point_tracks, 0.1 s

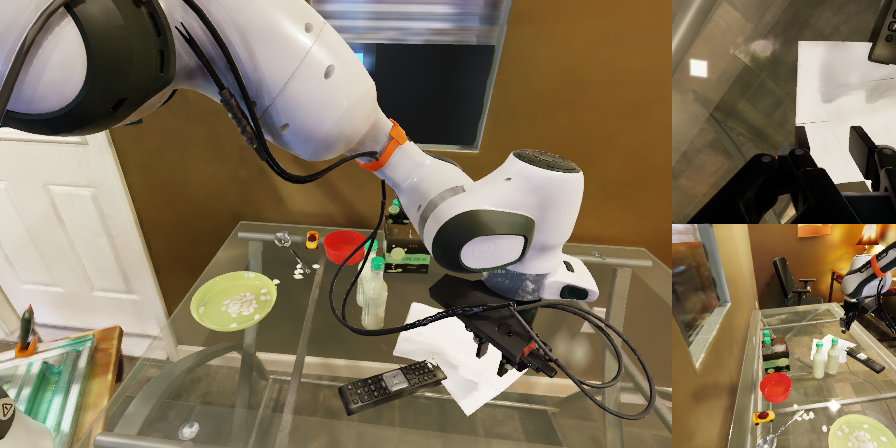R 255 221 555, 6 86 51, -53 -41 74, 36. Camera 546, 1 -87 -50
0: (506.8, 305.7, 0.494)
1: (507.8, 372.3, 0.534)
2: (477.8, 347.8, 0.576)

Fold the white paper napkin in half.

0: (514.8, 306.7, 0.499)
1: (513.6, 371.7, 0.542)
2: (483.4, 347.0, 0.583)
